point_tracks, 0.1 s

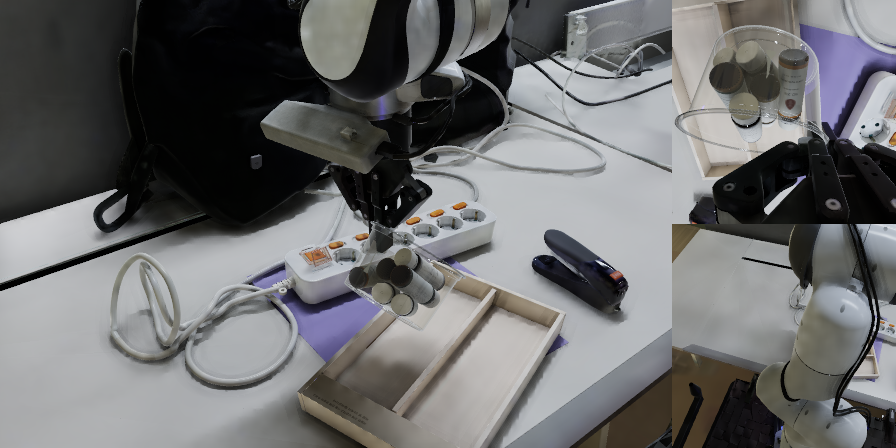R 51 16 735, 8 85 53, -71 -32 63, 6. Camera 544, 0 -84 -55
0: (375.8, 141.3, 0.672)
1: (389.9, 241.8, 0.727)
2: (372.7, 234.2, 0.743)

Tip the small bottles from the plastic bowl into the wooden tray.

0: (398.4, 142.5, 0.695)
1: (393.6, 244.9, 0.741)
2: (380.6, 238.6, 0.753)
